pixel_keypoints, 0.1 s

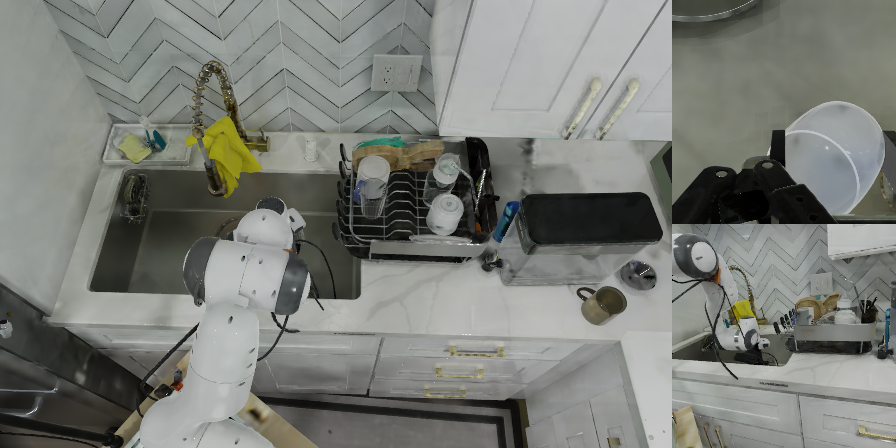R -180 98 1527, -5 40 91, -99 -16 1, 55. Camera 1178, 0 -51 -86

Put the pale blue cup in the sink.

R442526501450549500439546500
